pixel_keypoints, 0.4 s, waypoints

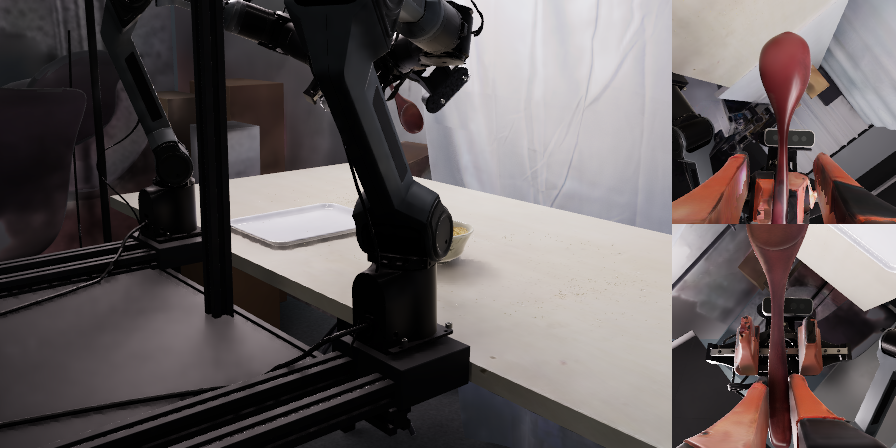R 61 -236 1116, -33 -5 94, -65 73 -19, 13. L 59 -223 1173, 67 46 -58, 67 -72 20, 40. Camera 377, 0 -97 -26

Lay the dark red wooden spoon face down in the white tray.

R575241500545254499537267501 L504258484567281483545315484
